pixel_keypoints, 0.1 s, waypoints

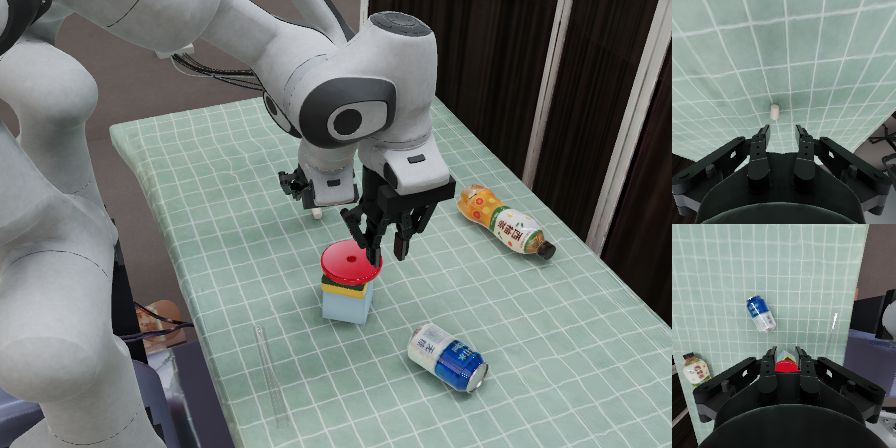R 70 36 1027, 0 78 63, -92 24 -30, 30. L -47 -61 1384, -17 32 93, -97 13 -22, 40. Camera 901, 0 -77 -63

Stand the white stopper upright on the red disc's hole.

R554431498568531499532545498 L491421511465458511499450512
